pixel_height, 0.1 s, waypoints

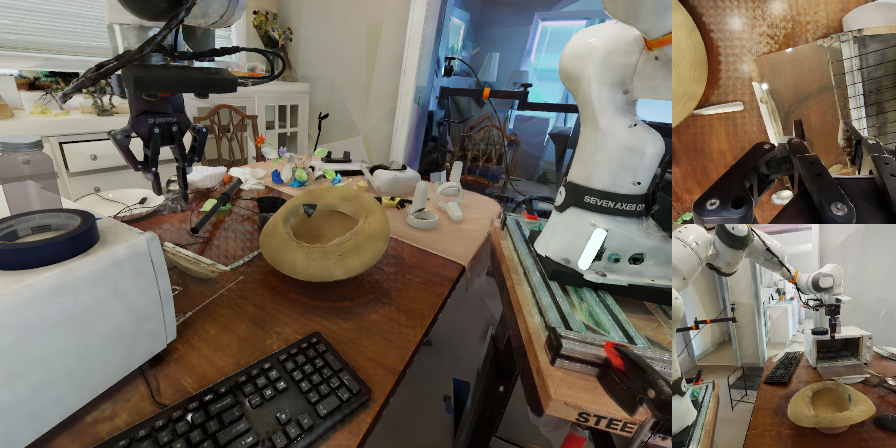R -253 184 513, 1 100 2, -69 2 -72, 36. Camera 414, 3 42 91, 100 -7 0

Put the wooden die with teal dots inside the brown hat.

R205182219498490502499
